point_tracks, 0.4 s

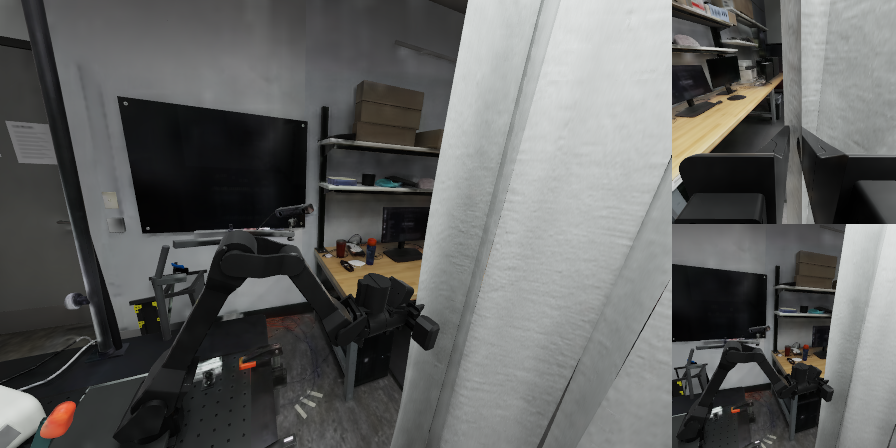R 216 213 556, 85 0 53, 50 29 -82, 5. Camera 504, 7 -96 -27
0: (385.4, 316.4, 0.493)
1: (415.3, 303.2, 0.566)
2: (423.0, 308.9, 0.546)

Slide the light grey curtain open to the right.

0: (391.4, 322.7, 0.471)
1: (423.5, 309.2, 0.540)
2: (430.7, 314.7, 0.522)
